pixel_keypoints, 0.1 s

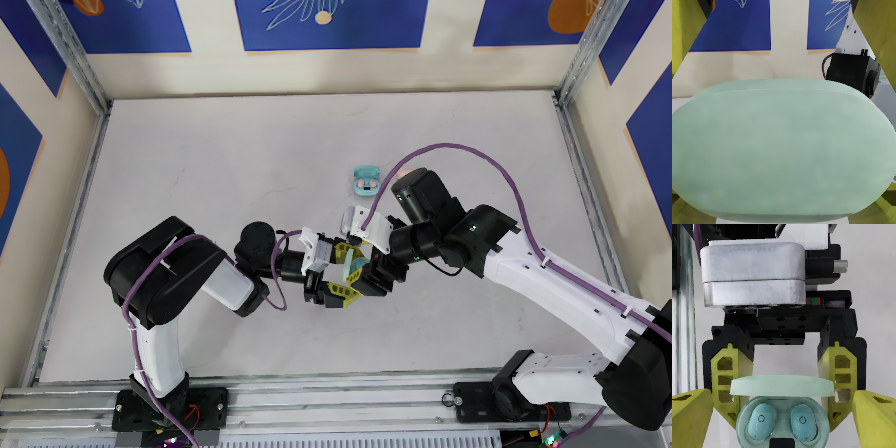R 34 61 844, -71 26 66, 18 -84 52, 71. L 40 94 895, 98 14 -10, -17 84 -51, 58. Camera 959, -2 -51 -86

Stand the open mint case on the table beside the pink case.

R571535519510595519520522520 L457563500519605503526554497
